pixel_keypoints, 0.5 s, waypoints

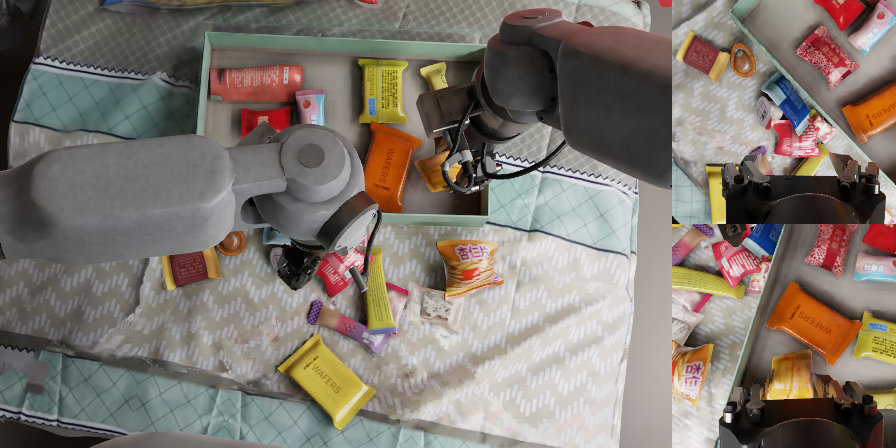R 133 -65 1170, -16 27 95, -31 -93 21, 49. L -6 35 1104, 6 23 97, 72 -68 12, 77. Camera 1170, 0 -23 -97

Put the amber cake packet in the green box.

R637375518616462517598391516 L496520513534508512475604511
